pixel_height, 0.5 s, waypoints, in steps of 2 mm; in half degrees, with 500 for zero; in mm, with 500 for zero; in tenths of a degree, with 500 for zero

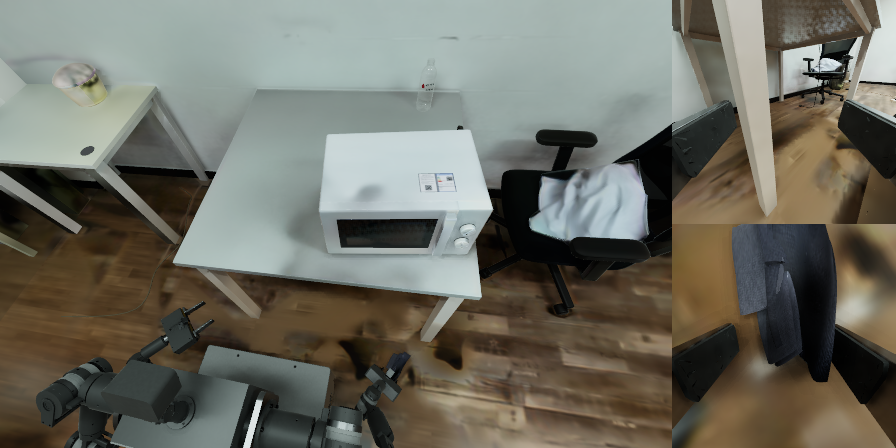R 111 1621 184, 28 91 30, 73 0 -68, 72. L -648 1202 380, 81 0 59, 59 0 -81, 86. Base. Camera 1642, -7 83 55, 100 9 0

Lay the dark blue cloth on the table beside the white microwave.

R389376010500500500474 L206313220
